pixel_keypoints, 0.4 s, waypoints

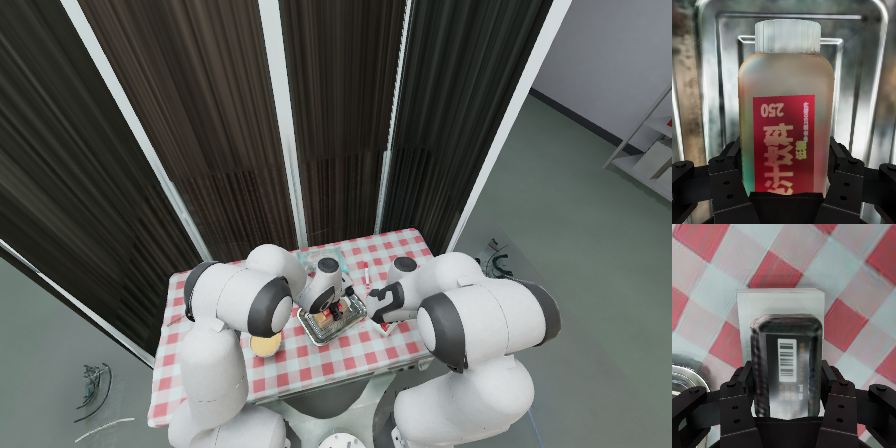R 209 345 1101, 0 69 72, 73 49 -47, 44. L -21 352 1159, 1 68 74, 57 60 -56, 54. Camera 1115, -1 -68 -73

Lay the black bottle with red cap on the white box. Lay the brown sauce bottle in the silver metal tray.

R559611501546623507565646496 L494609500502645493488616506
